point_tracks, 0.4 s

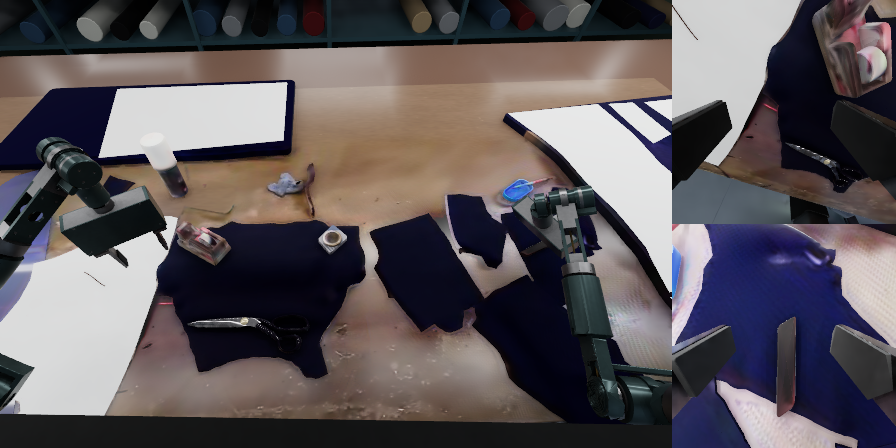R 567 36 867, 55 27 79, 45 71 -55, 80. L -431 62 719, 0 61 79, 85 -42 32, 79. Base. Head 0 52. Camera 757, 0 -62 -79
0: (543.7, 225.9, 0.772)
1: (530.9, 224.4, 0.895)
2: (560.6, 251.4, 0.840)
10: (114.9, 218.5, 0.624)
11: (166.7, 242.1, 0.735)
12: (120.5, 261.7, 0.703)
base: (0.000, 0.000, 0.000)
head: (0.008, 0.906)

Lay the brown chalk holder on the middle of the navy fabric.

0: (542.6, 227.1, 0.776)
1: (530.1, 225.6, 0.898)
2: (559.3, 252.3, 0.844)
10: (116.0, 219.9, 0.626)
11: (167.5, 243.3, 0.737)
12: (121.4, 262.9, 0.705)
